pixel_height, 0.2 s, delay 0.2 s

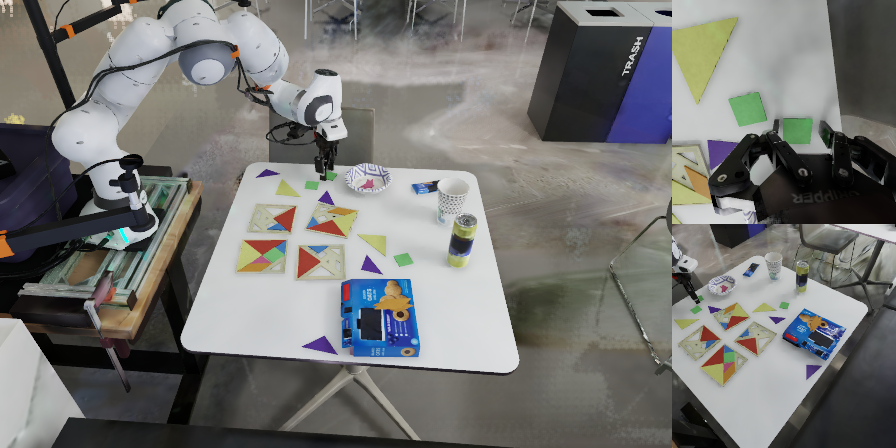R -31 911 1317, -1 100 -1, 38 1 93, 61. Camera 920, 0 65 76, 100 0 0

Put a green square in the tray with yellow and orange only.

R326173009501499499501
